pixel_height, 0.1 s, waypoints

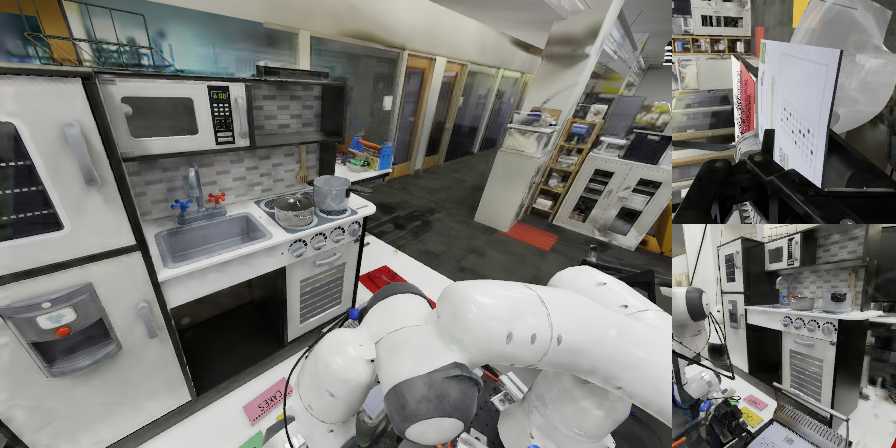R 95 863 437, 68 34 65, -24 94 -24, 80. Camera 907, 3 48 88, 100 -6 0

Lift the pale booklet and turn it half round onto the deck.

R358400042500500501500
